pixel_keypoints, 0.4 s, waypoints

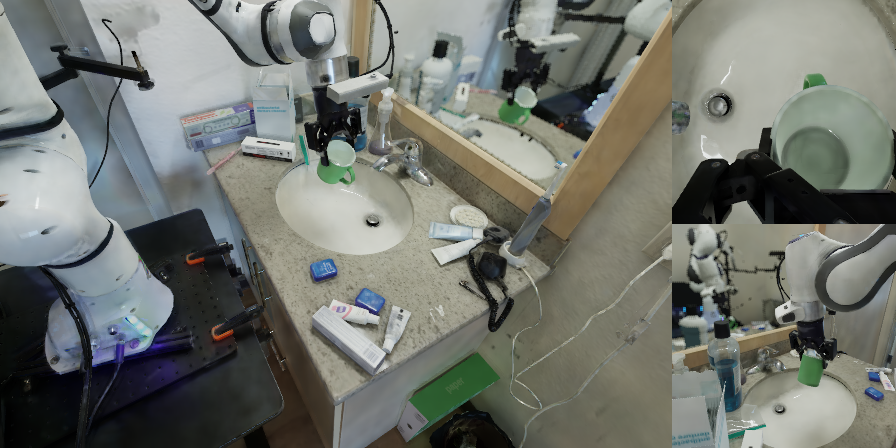R 6 -154 791, 13 84 52, -76 43 -50, 76. Camera 589, 2 -70 -71

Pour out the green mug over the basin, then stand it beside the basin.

R494336525521405467504418494
